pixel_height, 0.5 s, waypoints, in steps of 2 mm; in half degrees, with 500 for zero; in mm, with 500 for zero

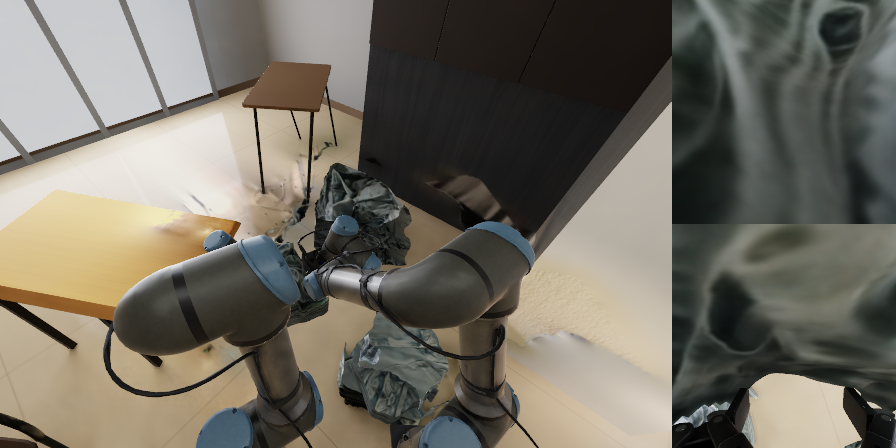R -47 919 586, -33 94 -6, -52 -13 84, 88. L -193 921 577, 43 90 10, 24 -1 -97, 88. Camera 1515, 2 72 70, 100 -3 0

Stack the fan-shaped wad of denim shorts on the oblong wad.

R322289291500499501500 L284290289502501499500
